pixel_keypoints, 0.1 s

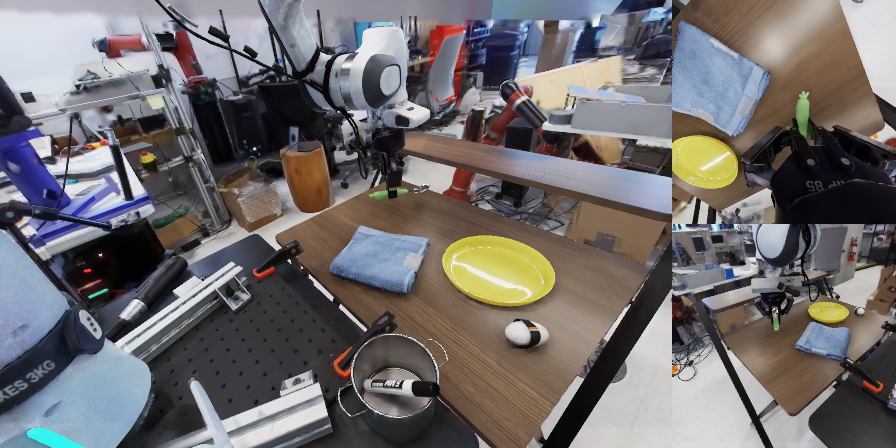R 138 -81 735, 14 83 54, -4 -54 84, 20. Camera 419, -15 -83 -53

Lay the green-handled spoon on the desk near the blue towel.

R570383448572459463569453441
